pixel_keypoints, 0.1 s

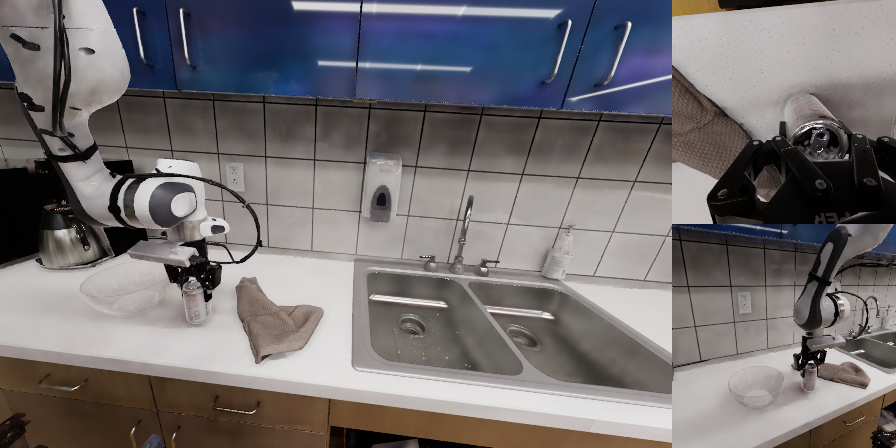R -362 188 620, -6 95 31, -99 -10 13, 58. Camera 461, 6 -95 -31

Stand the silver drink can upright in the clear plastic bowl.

R354538492367602496354599488
